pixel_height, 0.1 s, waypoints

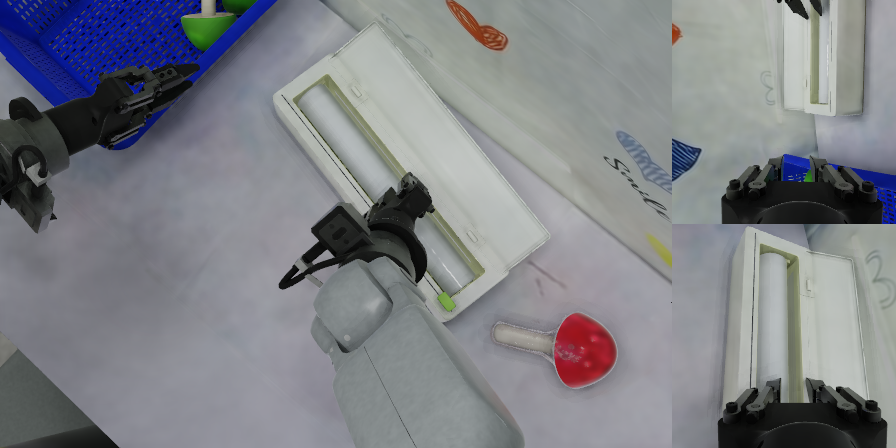R 78 999 212, 15 82 55, 69 -49 53, 29. L -162 886 307, 69 50 53, -39 87 -30, 31. Camera 1074, 0 99 16, 100 0 0

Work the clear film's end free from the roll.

R398190073499500501501 L187078188499501500499
